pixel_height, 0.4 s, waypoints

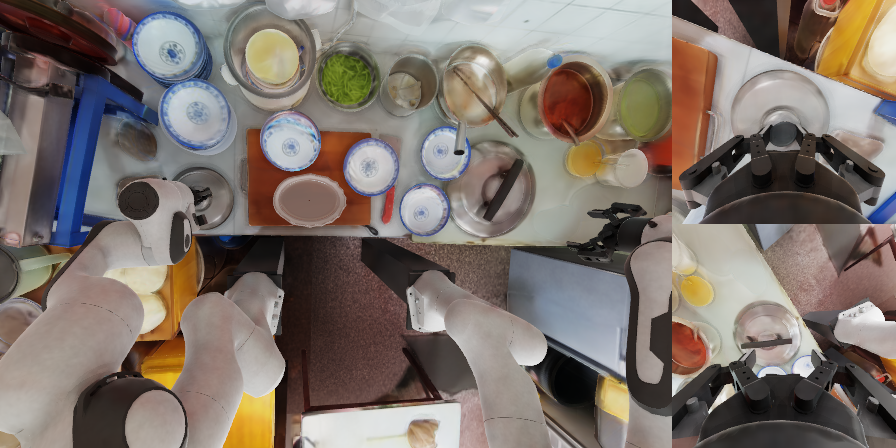R 692 619 -81, 0 100 -1, -59 -1 -80, 85. L -282 910 -9, -1 100 0, -95 -1 -31, 37. Camera 969, 14 99 -9, 99 -14 0

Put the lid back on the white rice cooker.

R581230350500500500500 L181193198500505499463
